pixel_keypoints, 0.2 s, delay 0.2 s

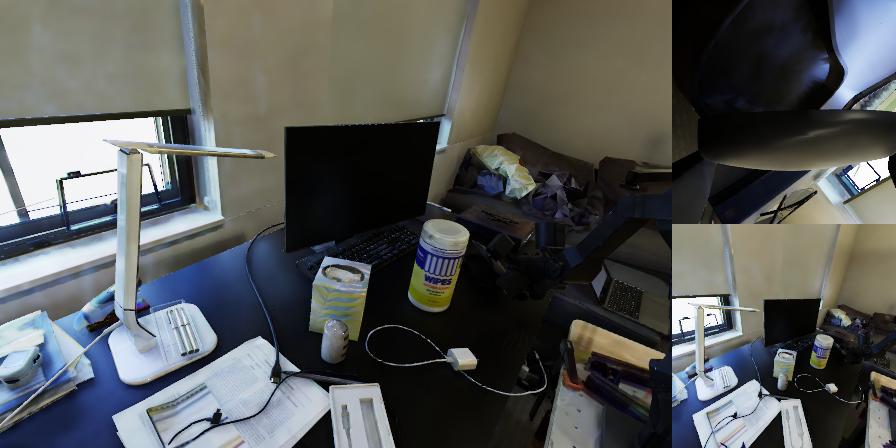R 458 115 943, -15 9 98, -69 -72 -4, 73. Camera 558, 8 -89 -45

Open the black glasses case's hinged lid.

R701566498674580498659542495
